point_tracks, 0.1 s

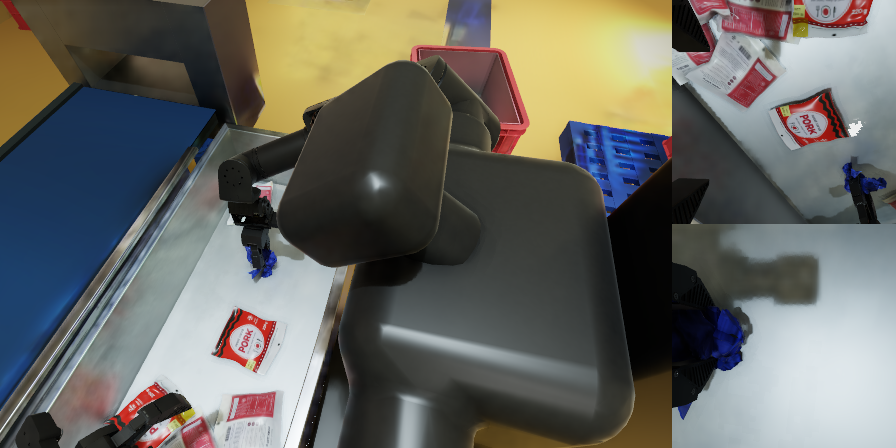R -221 105 1084, -3 57 82, -13 81 -57, 41. L -281 356 638, 37 12 92, 55 -83 -11, 108. Camera 995, 0 -57 -82
0: (257.2, 237.2, 0.986)
1: (265.6, 250.0, 1.102)
2: (260.6, 267.4, 1.067)
10: (114.9, 455.4, 0.527)
11: (196.3, 395.8, 0.631)
12: (160.6, 450.9, 0.645)

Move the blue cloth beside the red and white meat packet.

0: (257.8, 237.9, 0.994)
1: (264.4, 256.1, 1.098)
2: (262.8, 261.8, 1.087)
10: (114.8, 455.5, 0.527)
11: (196.2, 396.0, 0.631)
12: (160.4, 451.0, 0.645)
